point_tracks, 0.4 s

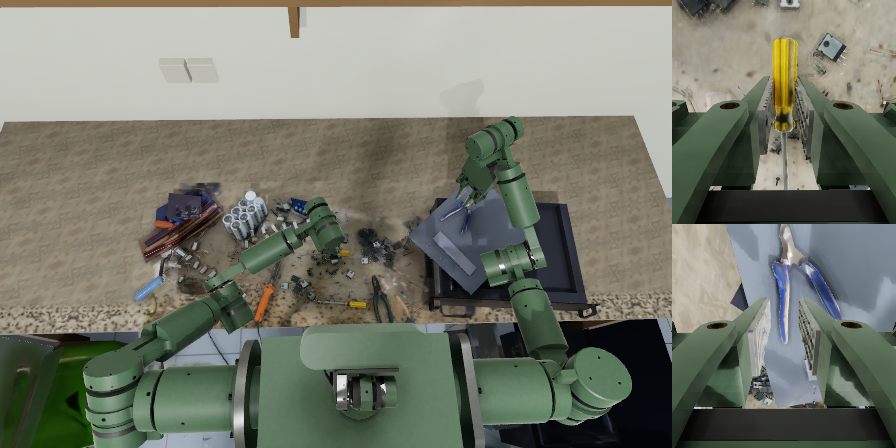R 383 -75 1201, -2 39 92, 54 78 -32, 22. L 4 91 1278, 15 39 91, 2 92 -40, 16. Camera 1283, 2 -40 -92
0: (477.2, 179.1, 1.090)
1: (459.2, 193.6, 1.208)
2: (468.1, 204.2, 1.194)
10: (331.1, 239.4, 1.169)
11: (337.3, 258.1, 1.271)
12: (337.1, 247.3, 1.285)

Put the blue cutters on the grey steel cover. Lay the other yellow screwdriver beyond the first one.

0: (477.2, 179.0, 1.090)
1: (458.9, 193.3, 1.208)
2: (468.4, 204.5, 1.194)
10: (345.5, 265.7, 1.147)
11: (350.4, 280.6, 1.251)
12: (350.5, 274.4, 1.259)
